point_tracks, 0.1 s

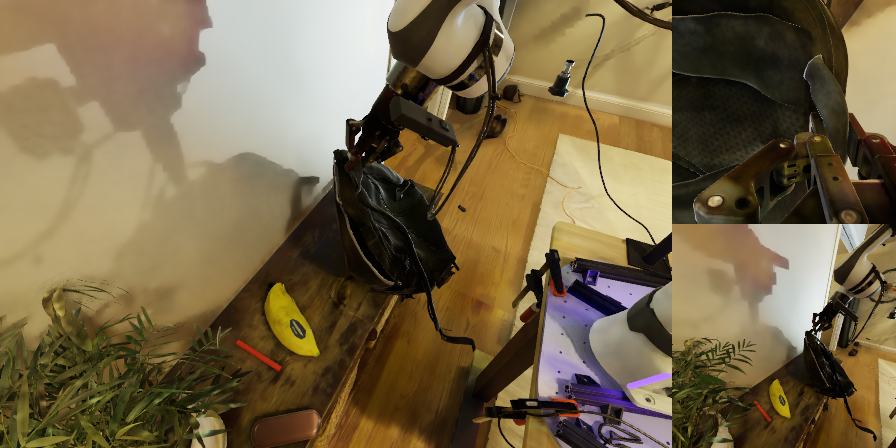R 37 -117 664, -50 66 55, -83 -18 -53, 19. Camera 782, 0 -66 -76
0: (389.0, 117.2, 0.597)
1: (361.6, 169.4, 0.674)
2: (346.6, 164.1, 0.653)

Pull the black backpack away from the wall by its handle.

0: (399.0, 115.4, 0.593)
1: (366.6, 167.0, 0.664)
2: (359.0, 164.4, 0.652)
